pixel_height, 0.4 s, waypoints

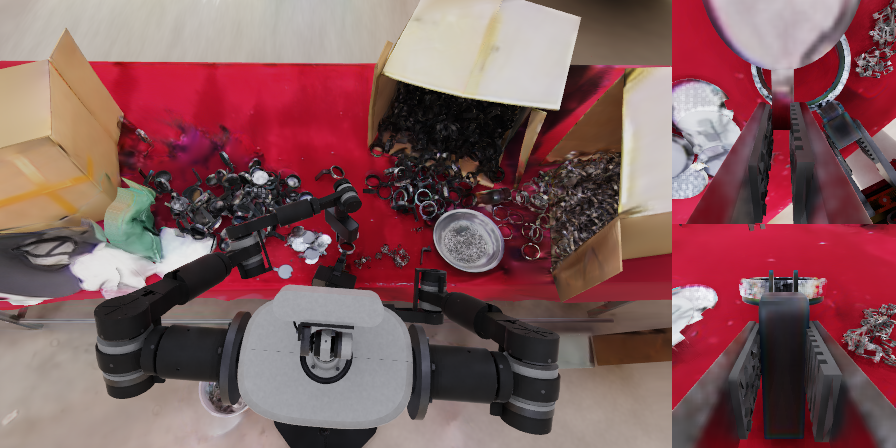R 46 1260 508, 25 45 85, 95 2 -30, 19. L 42 1216 584, 1 98 -18, 63 -15 -76, 9. Camera 1299, 2 88 47, 100 -2 0

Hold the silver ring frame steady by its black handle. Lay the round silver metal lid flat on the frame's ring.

R341263039500499500481 L342244087497468507491
